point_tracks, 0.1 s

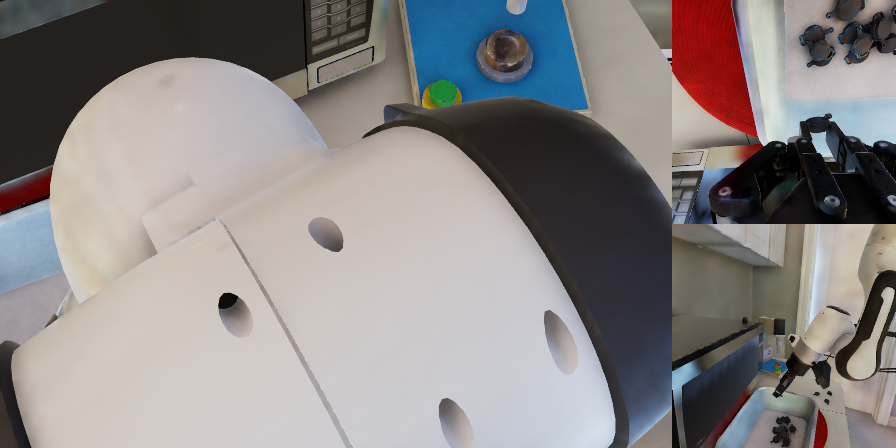R -137 7 948, -16 1 99, -95 28 -16, 22. Camera 954, 0 -47 -88
0: (181.8, 232.1, 0.830)
1: (202.1, 225.8, 0.952)
2: (155.4, 239.3, 0.945)

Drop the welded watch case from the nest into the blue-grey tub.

0: (152.8, 255.4, 0.829)
1: (173.9, 249.1, 0.950)
2: (138.3, 259.2, 0.945)
